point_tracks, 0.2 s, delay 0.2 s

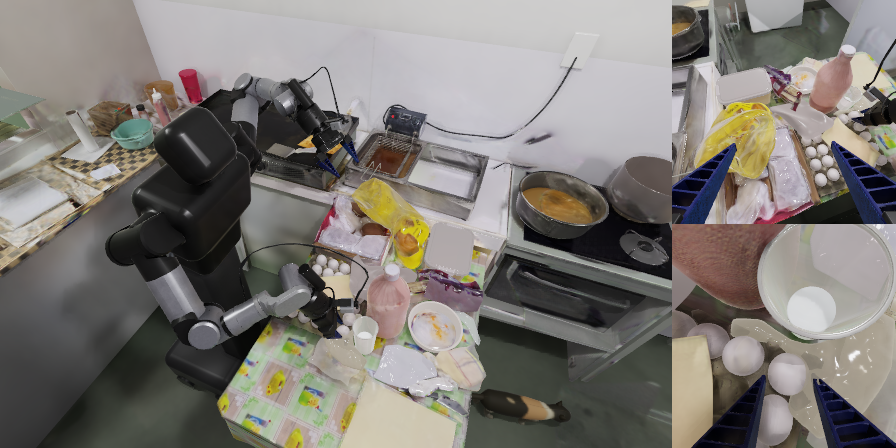R 17 350 1145, 53 59 61, -1 72 -69, 49. L 38 -190 1150, 63 77 6, -62 55 -56, 103. Camera 1108, 0 -69 -72
0: (321.0, 313.9, 1.072)
1: (341.2, 320.1, 1.169)
2: (341.3, 339.6, 1.120)
10: (324.5, 138.7, 1.142)
11: (335.9, 175.9, 1.115)
12: (358.2, 158.7, 1.184)

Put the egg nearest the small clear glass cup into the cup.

0: (321.0, 313.9, 1.072)
1: (341.2, 322.6, 1.162)
2: (341.3, 336.5, 1.128)
